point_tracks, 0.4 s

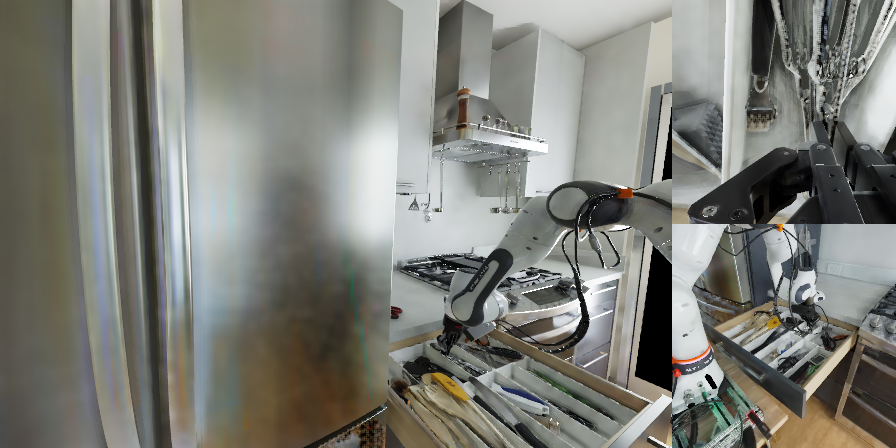R 418 489 937, -12 95 27, -85 4 -53, 11. Camera 450, 2 -100 -9
0: (453.3, 325.5, 0.904)
1: (447.8, 350.7, 0.945)
2: (442.8, 353.2, 0.928)

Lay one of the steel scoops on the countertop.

0: (454.9, 321.2, 0.899)
1: (448.7, 347.2, 0.936)
2: (445.4, 348.9, 0.926)
